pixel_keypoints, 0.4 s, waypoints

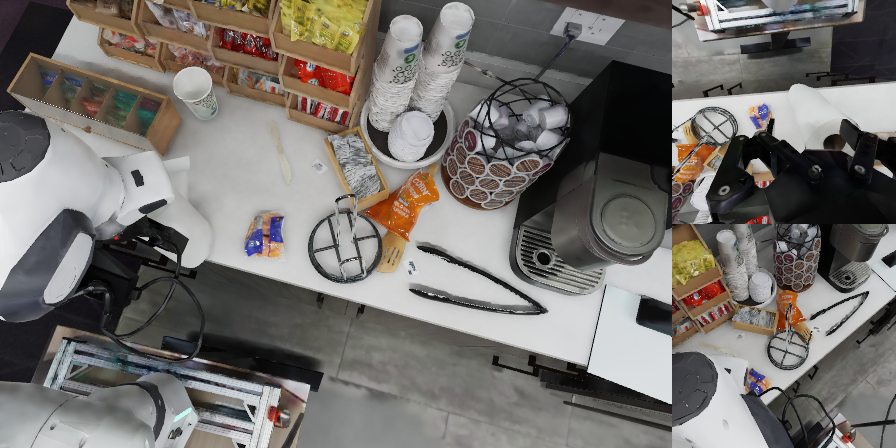R -291 20 680, -7 25 97, -94 -35 2, 88. Camera 1177, 0 -27 -96

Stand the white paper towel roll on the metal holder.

R252481497321540486284473513
